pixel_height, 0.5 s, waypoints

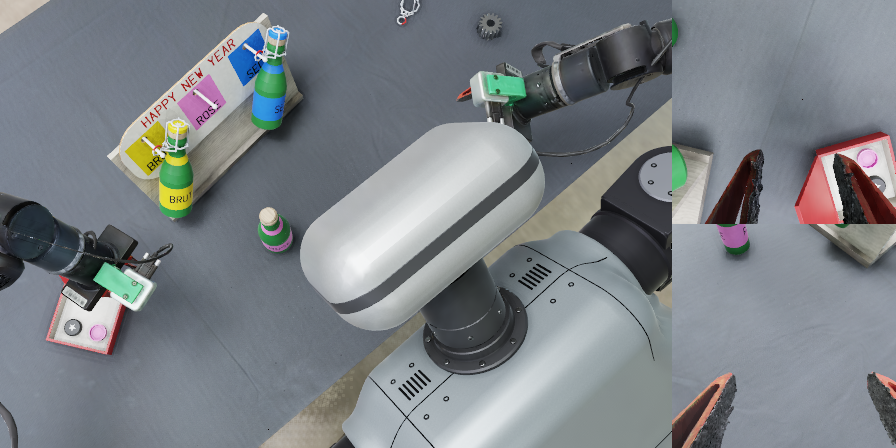R 200 867 369, -71 70 -6, -7 1 100, 68. L -293 893 136, 26 96 -12, -52 3 -86, 37. Camera 1064, 0 97 24, 100 0 0

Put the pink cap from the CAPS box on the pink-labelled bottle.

R472121197500500500501 L080321059493538497501
